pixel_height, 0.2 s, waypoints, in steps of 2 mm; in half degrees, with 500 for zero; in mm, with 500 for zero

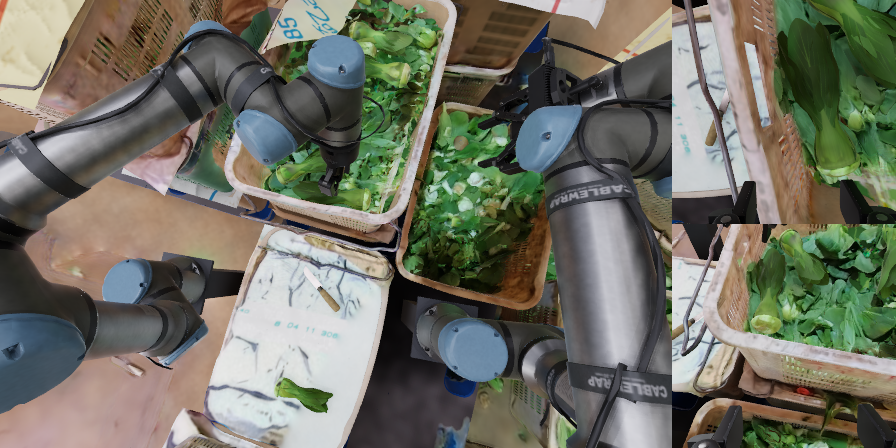R 238 576 258, -58 82 5, 9 1 100, 76. L -48 648 218, -8 98 -19, 41 20 89, 58. Camera 1543, -8 98 18, 100 9 0

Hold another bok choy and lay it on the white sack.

R482145485500500500501 L349168432495472502499
